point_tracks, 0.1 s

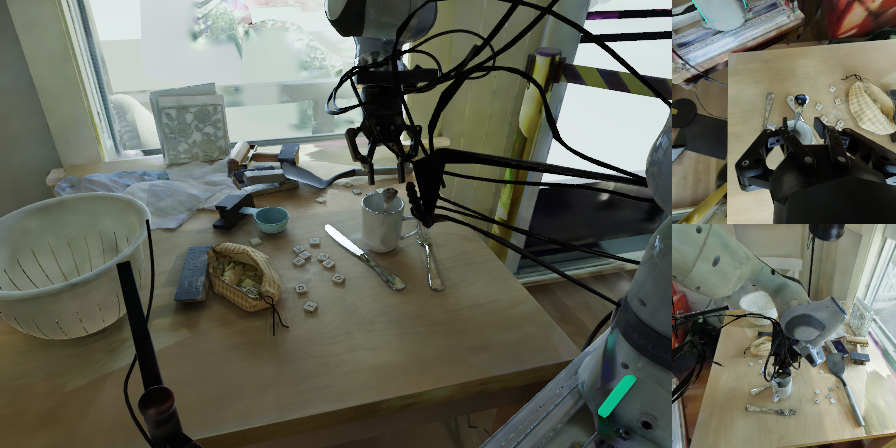R 92 -82 854, 7 100 0, -99 7 -11, 52. Camera 558, 0 -84 -54
0: (382.0, 112.9, 0.855)
1: (405.8, 177.7, 0.858)
2: (367.1, 180.0, 0.850)

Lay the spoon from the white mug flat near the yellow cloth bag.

0: (381.4, 113.9, 0.856)
1: (405.8, 178.5, 0.858)
2: (366.7, 180.9, 0.850)
